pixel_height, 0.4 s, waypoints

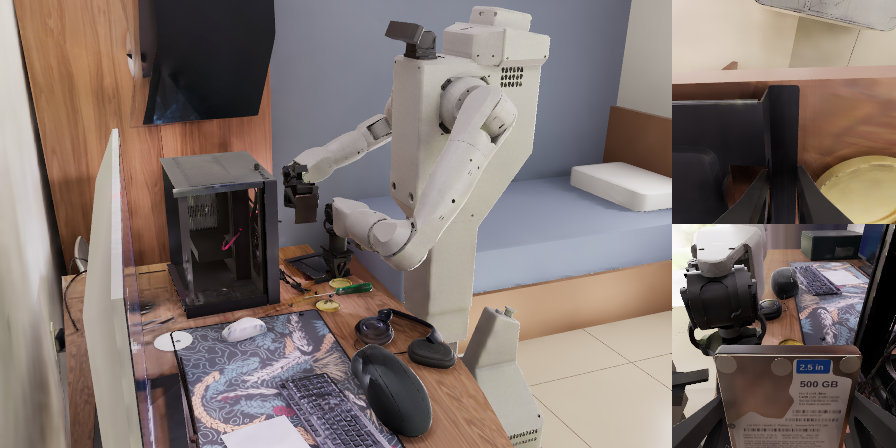R -98 675 2032, 28 18 -94, -96 0 -28, 70. L 3 875 1924, -1 100 -1, 52 0 -85, 17. Camera 883, 0 34 94, 100 0 0

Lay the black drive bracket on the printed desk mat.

R306205208500500500460 L337273016500500500493
